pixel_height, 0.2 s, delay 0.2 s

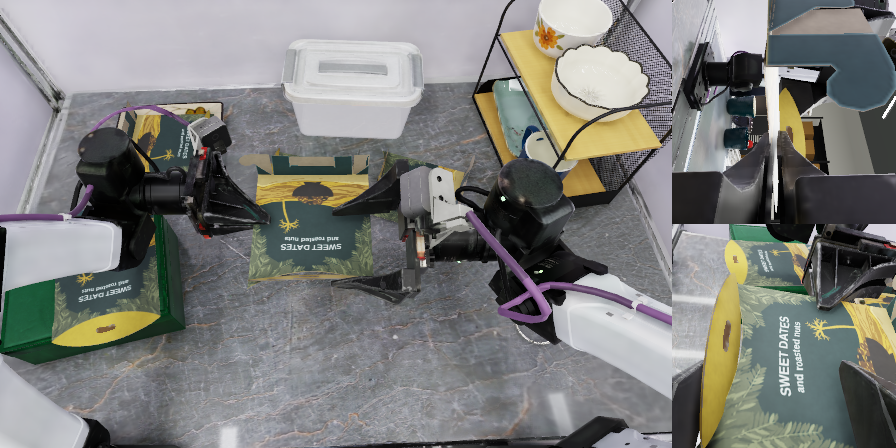R 5 466 233, -100 1 0, -1 -20 98, 84. L -99 497 291, 100 1 1, 1 -100 2, 2. Camera 707, 0 87 49, 100 1 0

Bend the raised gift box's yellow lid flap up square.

R344239238477500500501 L260216210500500500498
